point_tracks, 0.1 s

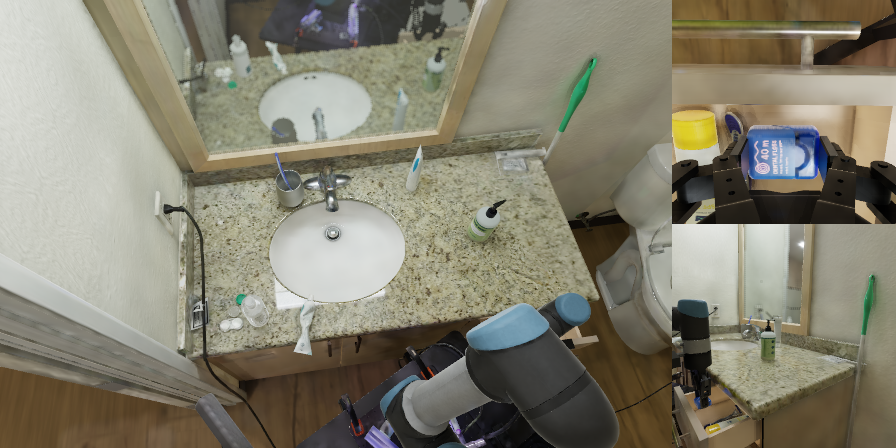R 552 317 1266, -1 42 91, -99 12 -7, 47. Camera 1213, 0 -45 -89
0: (541.9, 323.4, 1.157)
1: (534.7, 330.4, 1.268)
2: (512.7, 333.5, 1.263)

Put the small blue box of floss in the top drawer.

0: (538.9, 324.6, 1.172)
1: (525.6, 332.3, 1.281)
2: (516.7, 333.6, 1.279)
